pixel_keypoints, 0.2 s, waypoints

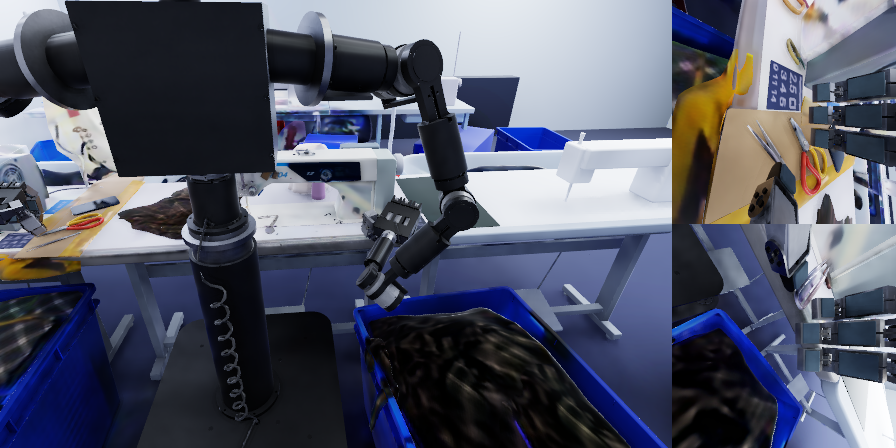R 155 37 1172, -9 67 74, -90 26 -34, 11, tips -111 -70 127, -101 -100 115, -65 -103 118, -43 -121 111. L -916 7 1119, 0 73 68, -74 -46 49, 48, tips -111 62 133, -113 118 134, -88 136 133, -66 157 126. Camera 621, 0 -87 -49

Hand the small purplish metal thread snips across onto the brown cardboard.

R555469499551507498545510501t500500500i500499500m500500500r500500500 L181459500201498498208511502t500500500i500500500
